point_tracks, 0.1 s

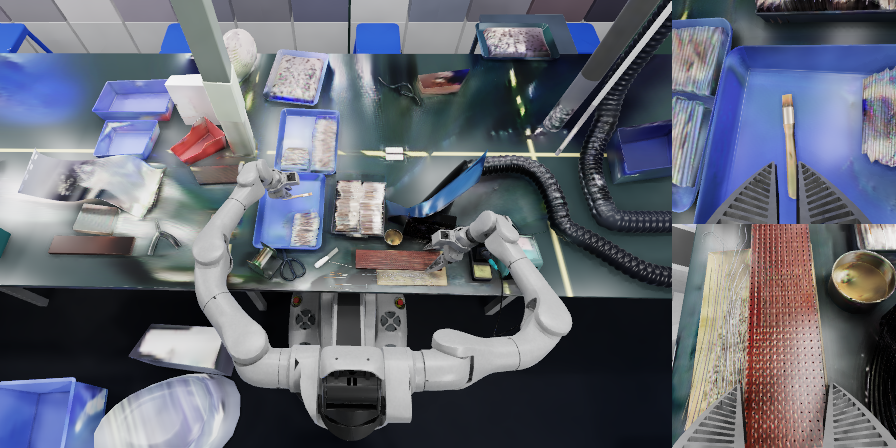R 348 135 1463, -41 41 82, 4 -89 46, 76. L -190 -129 1565, 21 12 97, 13 98 -15, 17. Camera 1393, -2 -46 -89
0: (448.3, 248.4, 1.365)
1: (428.7, 271.5, 1.441)
2: (426.9, 248.0, 1.485)
10: (278.7, 185.8, 1.448)
11: (289.7, 196.7, 1.562)
12: (288.7, 187.9, 1.567)

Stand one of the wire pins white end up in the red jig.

0: (448.3, 248.3, 1.365)
1: (428.7, 271.0, 1.442)
2: (427.0, 248.4, 1.484)
10: (280.8, 186.6, 1.434)
11: (291.0, 197.6, 1.548)
12: (291.4, 189.3, 1.552)
